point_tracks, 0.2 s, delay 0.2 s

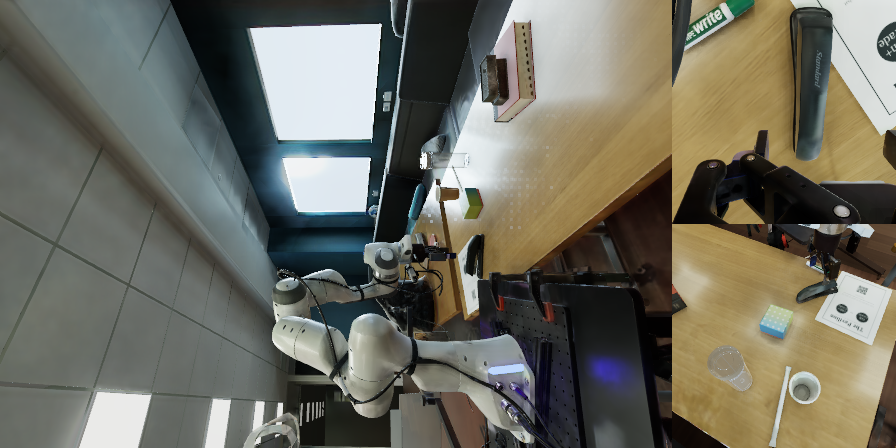R 457 113 1274, 100 0 -4, 4 -15 99, 88. Camera 514, -100 1 4
0: (421.7, 253.0, 1.279)
1: (457.2, 256.4, 1.221)
2: (448.4, 249.8, 1.328)

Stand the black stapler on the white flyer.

0: (421.1, 256.4, 1.276)
1: (456.6, 260.2, 1.217)
2: (448.1, 252.9, 1.324)
